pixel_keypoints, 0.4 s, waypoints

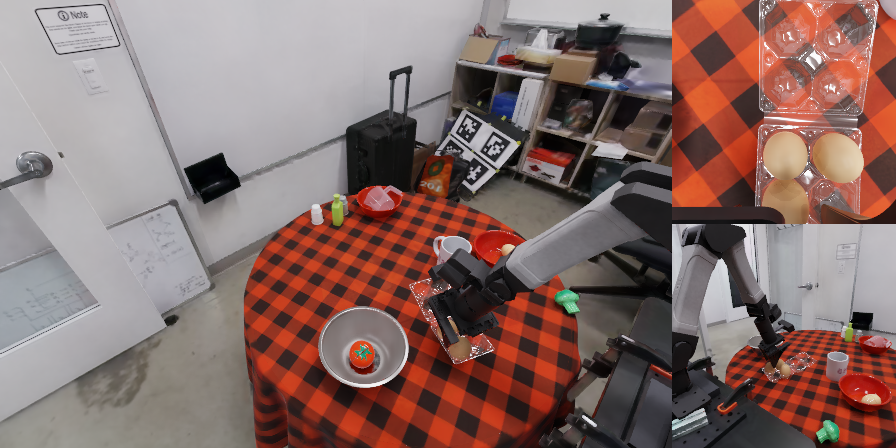R 280 258 743, -10 53 85, 93 -24 26, 68. Camera 747, -5 -78 -63

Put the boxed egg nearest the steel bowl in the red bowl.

R649657512607691508643668509
